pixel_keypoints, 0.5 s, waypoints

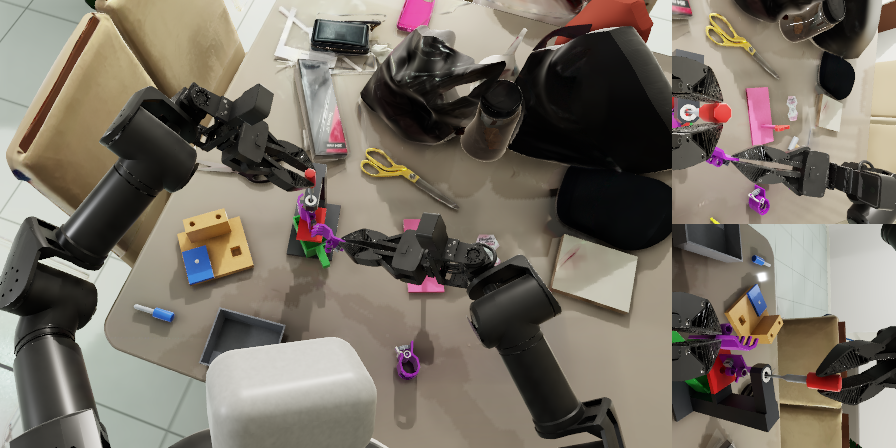R 18 35 1073, -86 -17 48, 39 -83 40, 4. L -48 -83 1027, 75 37 55, -14 90 -42, 19. Camera 1164, 1 -42 -91

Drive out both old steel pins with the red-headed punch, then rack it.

R571578568512596553513582551 L419387500473438504474425496
